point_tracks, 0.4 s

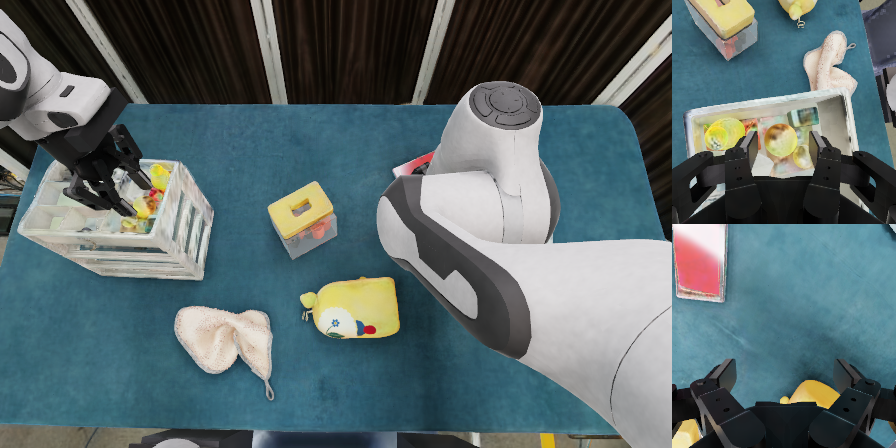R 166 -4 721, 0 35 94, 52 80 -30, 85. L -317 -46 661, 30 59 75, -19 81 -56, 46. Camera 841, -1 -35 -94
0: (451.2, 192.3, 0.608)
1: (415.8, 197.7, 0.736)
2: (451.9, 246.9, 0.705)
10: (75.1, 137.9, 0.571)
11: (123.9, 211.4, 0.643)
12: (143.1, 178.8, 0.680)

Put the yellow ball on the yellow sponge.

0: (451.2, 192.2, 0.608)
1: (415.9, 197.7, 0.737)
2: (452.0, 246.9, 0.705)
10: (83.0, 145.1, 0.581)
11: (130.6, 216.5, 0.653)
12: (149.1, 184.2, 0.689)
